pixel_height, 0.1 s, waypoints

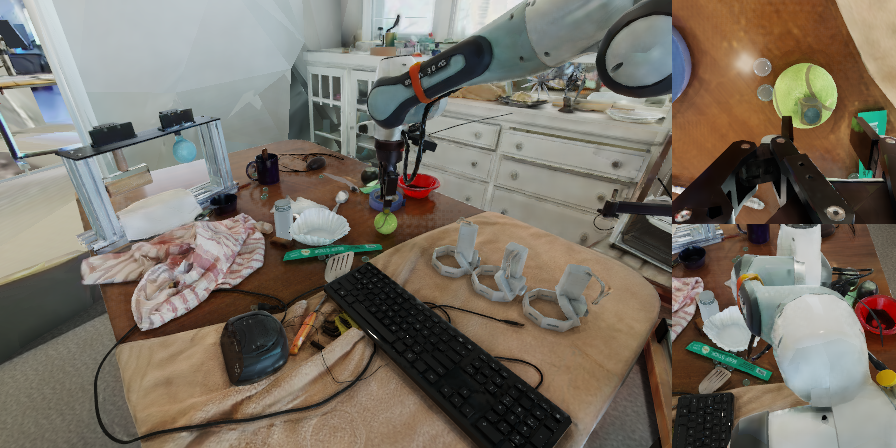R 125 416 825, -1 100 -3, 5 -3 -100, 43. Camera 522, -1 51 86, 100 2 0

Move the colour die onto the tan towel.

R386207081504495499501
